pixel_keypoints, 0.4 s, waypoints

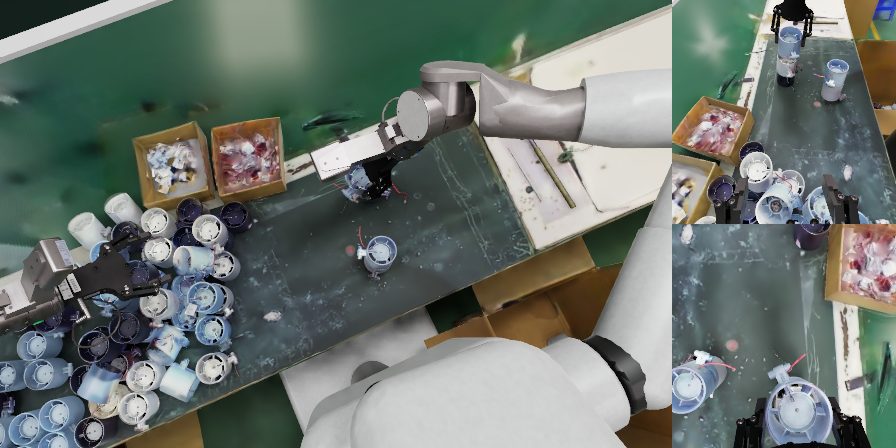R 47 -85 853, -32 26 91, -34 -93 15, 56. L -287 54 746, 75 -31 59, 50 84 -20, 70. Camera 983, 0 -23 -97

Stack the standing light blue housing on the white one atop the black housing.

R555389514533451514521406511 L237595500332590499306513500
